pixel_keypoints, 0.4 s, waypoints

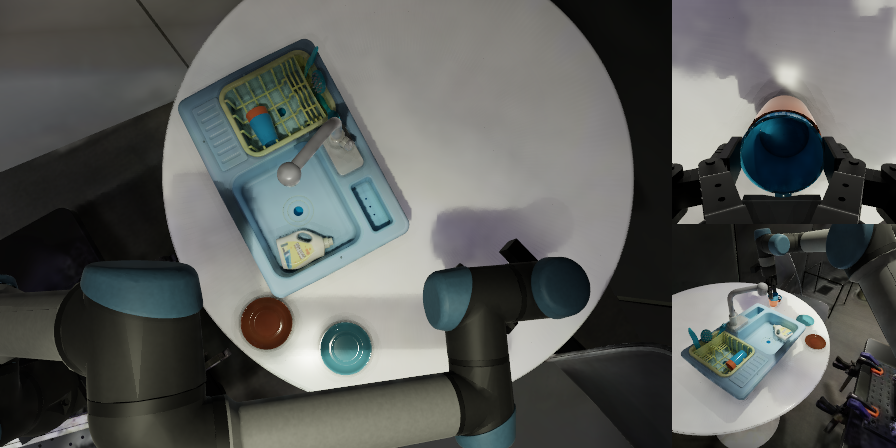R 223 138 918, -20 21 96, 69 72 -2, 54. Camera 995, -1 -7 -100

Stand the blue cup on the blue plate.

R651622447611616454625638455
